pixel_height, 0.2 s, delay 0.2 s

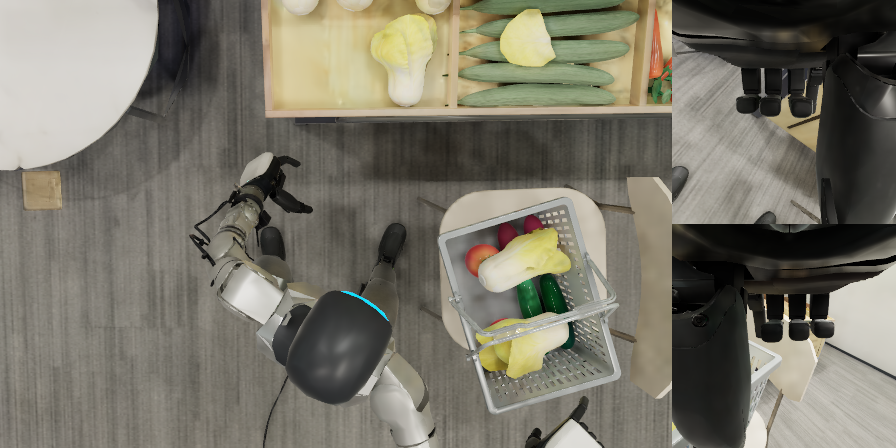R 400 1288 -459, 8 90 44, 64 -38 67, 104, tips -60 46 186, -63 166 191, -53 90 120, -71 98 115, -89 105 108. L -115 1577 -19, 79 61 -7, 26 -43 -86, 107, tips -27 -42 191, -29 -165 198, -30 -90 129, -51 -94 125, -70 -101 123. Camera 1731, -2 100 -7, 100 2 0

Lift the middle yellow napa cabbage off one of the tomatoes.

R574408460497493496500 L300185154
